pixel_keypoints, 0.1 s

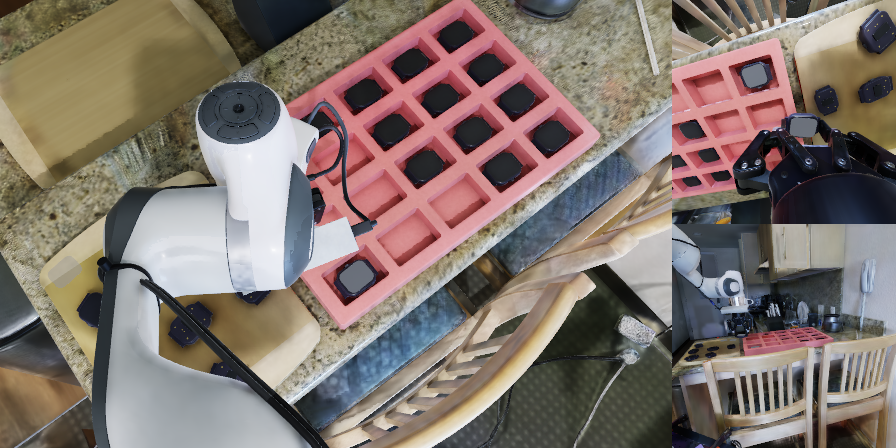R -82 21 814, -1 34 94, -93 34 -13, 61. Camera 848, 0 -35 -94

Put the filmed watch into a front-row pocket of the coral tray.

R462458513489492512445526510
